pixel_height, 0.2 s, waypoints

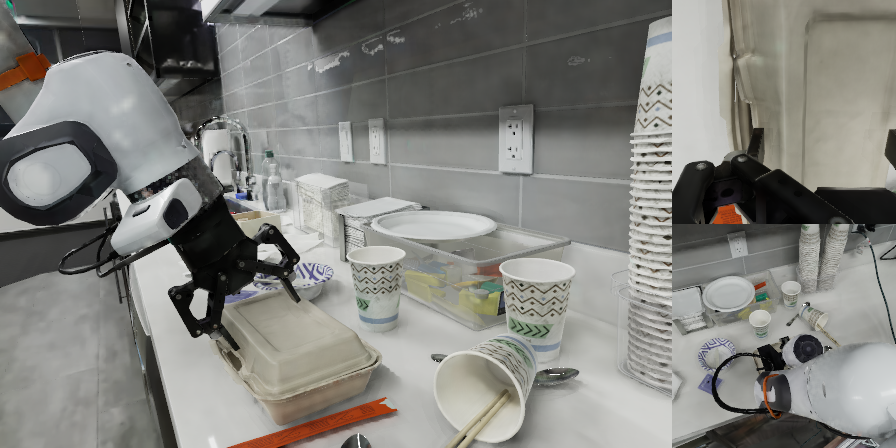R -101 233 510, 39 90 17, 79 -43 44, 89. Camera 307, -1 21 98, 100 7 0

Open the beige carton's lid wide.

R271330063501498498500
